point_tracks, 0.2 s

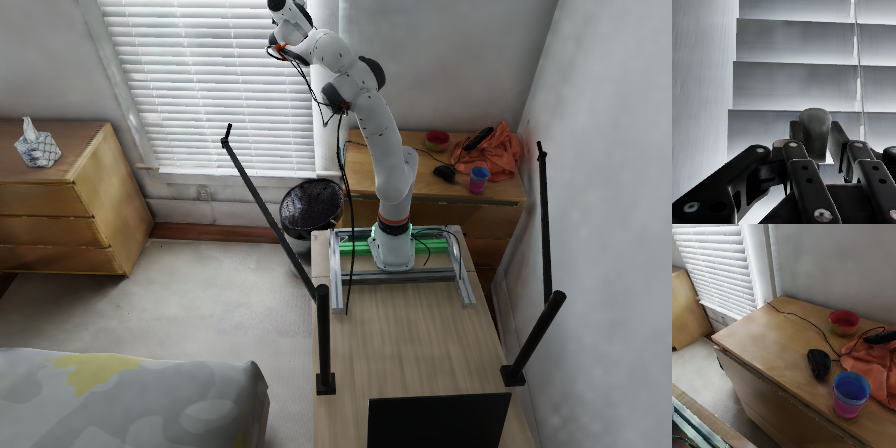R -188 -835 1894, 5 -18 98, -100 -3 5, 25. Camera 1310, 0 -71 -71
0: (286.8, 17.9, 1.776)
1: (296.8, 25.5, 1.893)
2: (286.1, 25.5, 1.895)

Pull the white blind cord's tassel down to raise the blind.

0: (287.2, 18.7, 1.778)
1: (294.1, 26.3, 1.895)
2: (289.3, 26.3, 1.896)
